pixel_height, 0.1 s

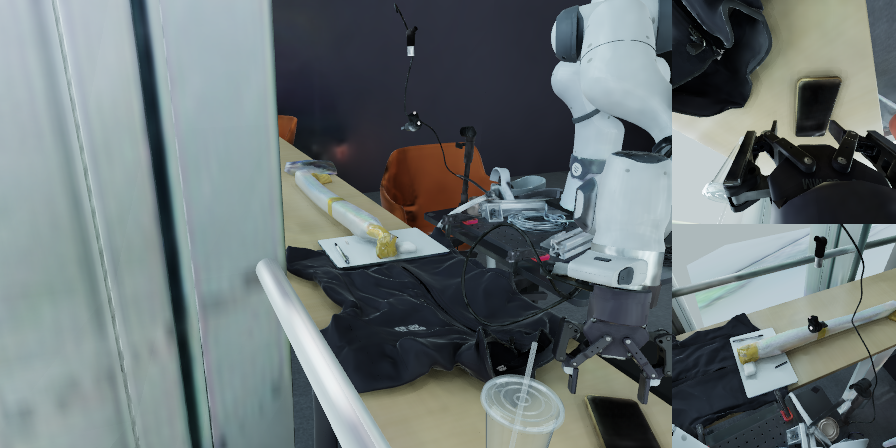R 384 481 582, -7 97 -25, 97 2 -23, 89. Camera 534, 0 35 94, 100 0 0

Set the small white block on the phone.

R586350089500497498500
